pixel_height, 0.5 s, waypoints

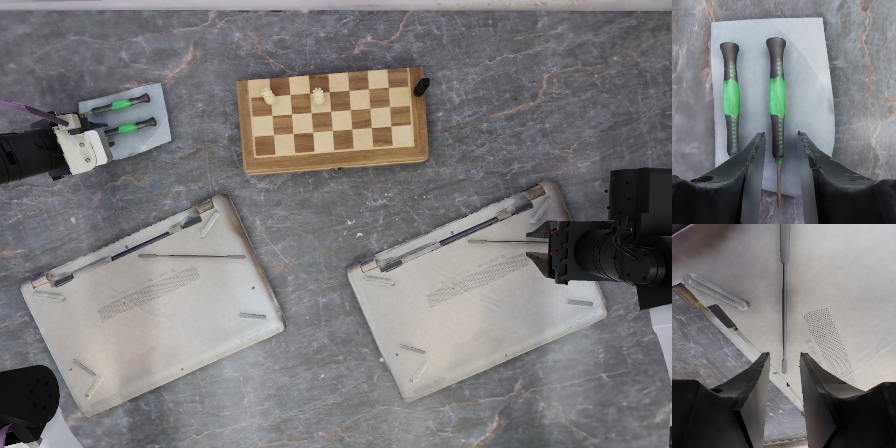R 293 670 -52, 4 100 0, -2 0 -100, 24. L -346 705 109, 63 69 34, 23 25 -94, 23. Camera 739, 0 100 -3, 100 0 0

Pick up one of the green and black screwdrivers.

R538245067500500500501 L104134029501499501501
